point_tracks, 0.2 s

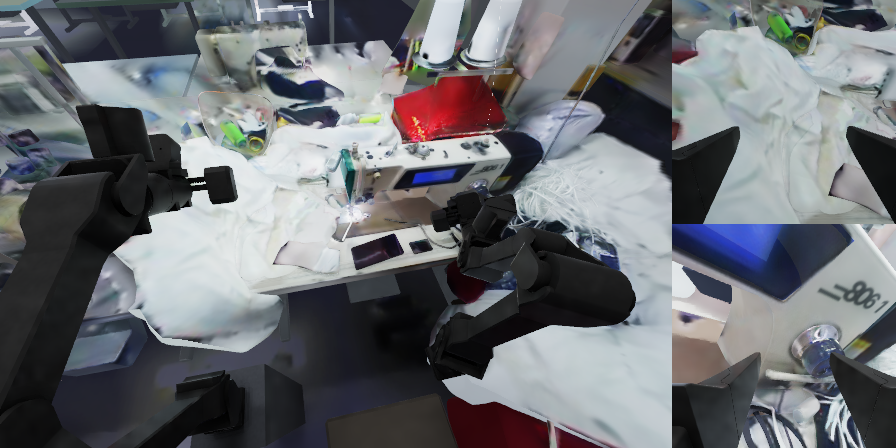R 360 -67 679, 25 -63 73, 85 -21 -48, 56. L -275 -70 483, -13 -21 97, 99 -14 10, 86. Camera 624, 0 -59 -81
0: (474.0, 227.6, 0.591)
1: (452.3, 203.0, 0.697)
2: (483.0, 195.9, 0.661)
10: (160.6, 193.5, 0.367)
11: (223.1, 184.9, 0.488)
12: (166.6, 191.6, 0.478)

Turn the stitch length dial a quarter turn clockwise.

0: (481.0, 229.1, 0.596)
1: (460.7, 202.8, 0.699)
2: (491.0, 193.5, 0.655)
10: (160.6, 193.4, 0.367)
11: (223.1, 184.8, 0.488)
12: (166.6, 191.5, 0.478)
